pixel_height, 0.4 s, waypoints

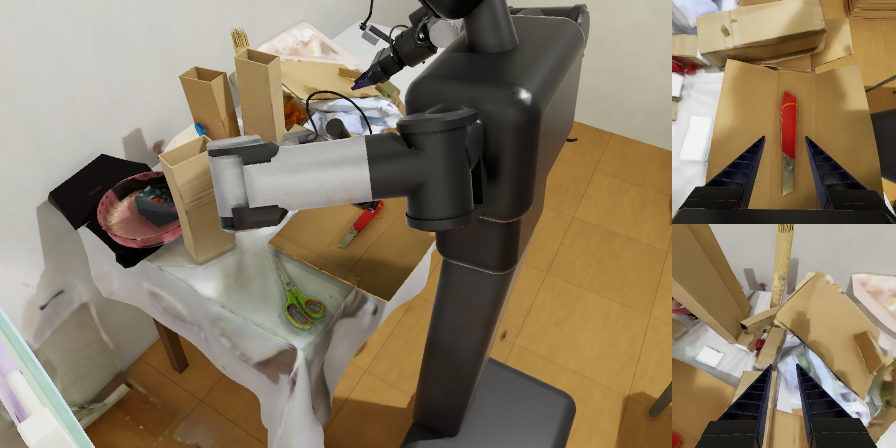R 52 731 1287, -78 59 18, 26 4 97, 36. L 56 841 932, 31 81 50, 85 0 -53, 60. Camera 928, 0 70 72, 100 0 0

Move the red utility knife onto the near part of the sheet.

R356084197500500500499 L361207086499502500501
